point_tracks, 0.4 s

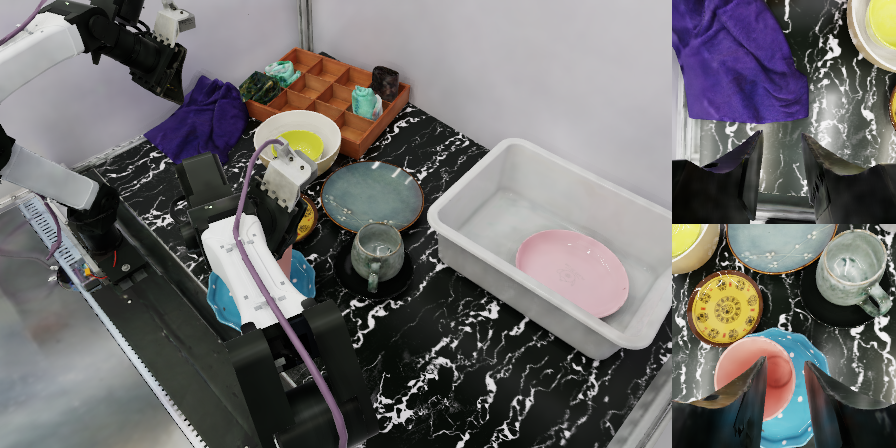R -79 9 829, 48 -16 86, 75 58 -31, 30. L -319 -260 1044, 44 11 89, 76 49 -43, 30. Camera 823, 0 -65 -76
0: (236.4, 244.5, 0.725)
1: (274.3, 220.2, 0.836)
2: (297.1, 238.8, 0.821)
10: (126.9, 70.3, 0.936)
11: (182.7, 97.6, 1.033)
12: (166.9, 87.8, 1.054)

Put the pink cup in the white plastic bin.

0: (235.5, 252.1, 0.731)
1: (273.7, 229.4, 0.843)
2: (296.3, 247.4, 0.826)
10: (126.9, 70.2, 0.936)
11: (182.7, 97.5, 1.033)
12: (167.0, 87.8, 1.054)
